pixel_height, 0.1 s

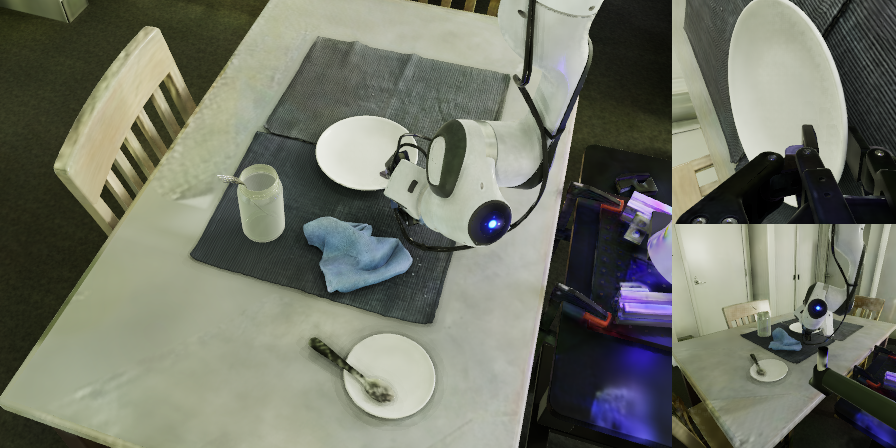R 99 943 851, -33 57 75, 23 82 -53, 26. Camera 977, 0 78 62, 100 0 0

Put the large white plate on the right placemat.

R388182028498500498501
